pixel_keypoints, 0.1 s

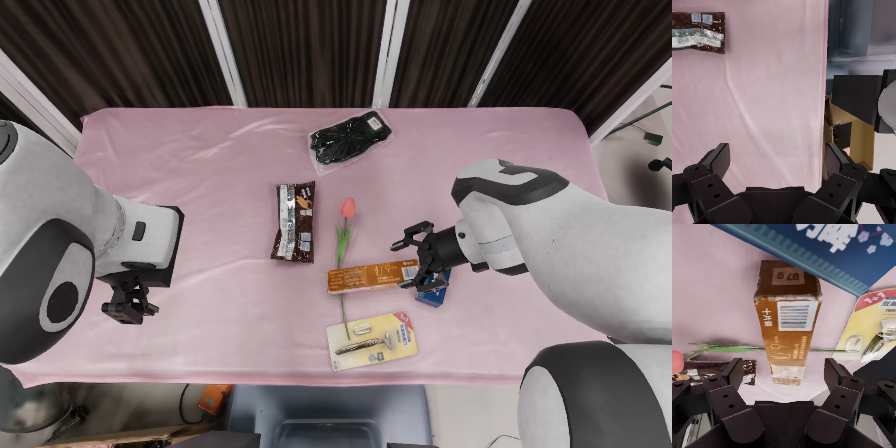R 136 90 814, -72 36 60, 13 91 -39, 73. L -265 81 564, -1 40 91, -3 91 -40, 85. Camera 866, 2 -40 -92

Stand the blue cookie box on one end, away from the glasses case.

R609544543557540540566603538
